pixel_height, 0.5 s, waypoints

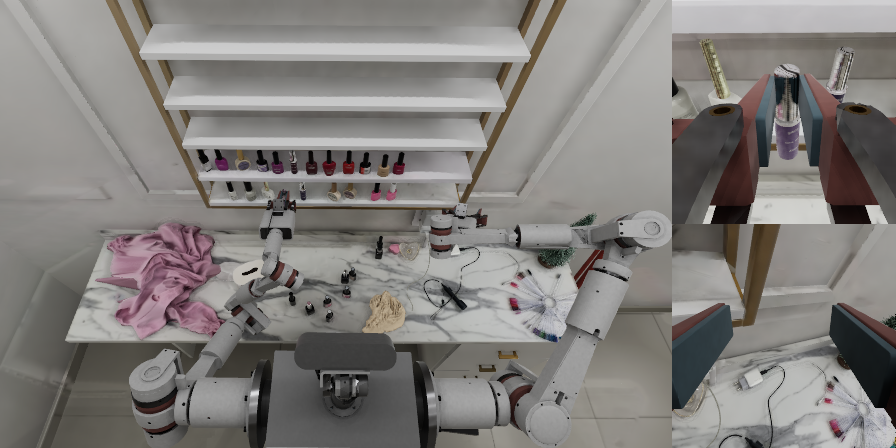R 398 893 640, 49 49 72, 87 -30 -39, 59. L -148 876 679, 0 37 93, 100 0 0, 14. Camera 1359, 1 83 55, 100 -1 0

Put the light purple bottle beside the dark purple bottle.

R468211466500500500501 L286191481499501500486
